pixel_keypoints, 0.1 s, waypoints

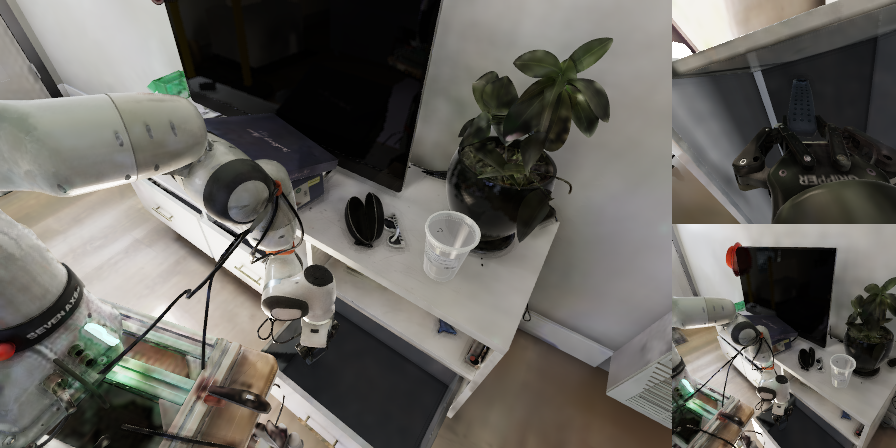R -55 380 1034, -4 75 66, 76 -40 51, 52. Camera 1203, 0 -69 -72

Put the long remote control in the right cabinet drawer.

R483657501478694512487685492
